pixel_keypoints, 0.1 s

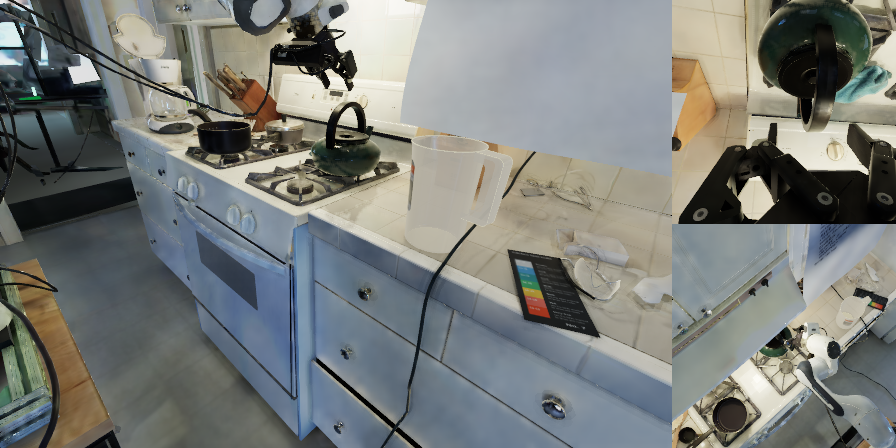R 8 -359 854, 36 43 82, -81 -28 51, 70. Camera 354, 2 -88 -47

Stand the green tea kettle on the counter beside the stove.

R482231520516293514486290519
